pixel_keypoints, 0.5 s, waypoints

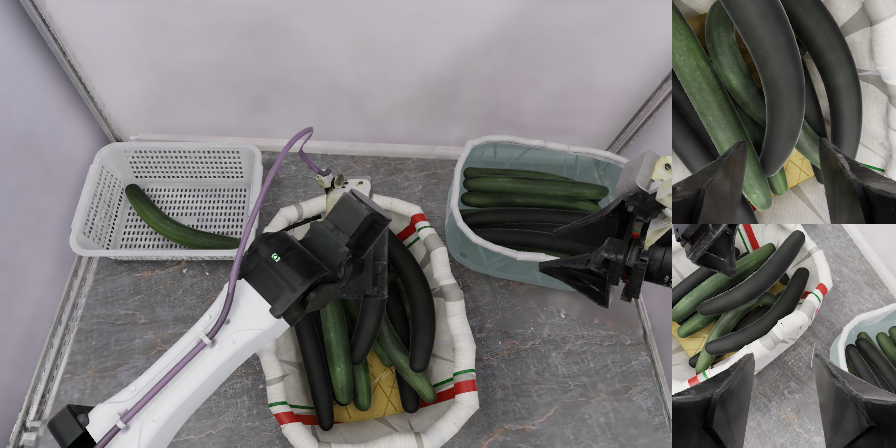R 255 29 537, -78 -23 59, 51 -77 37, 45. L 36 80 689, 30 -4 95, 96 1 -30, 53. Camera 888, 1 -49 -87

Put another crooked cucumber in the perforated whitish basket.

R844608490709595465721531473 L520598524556561527510569518
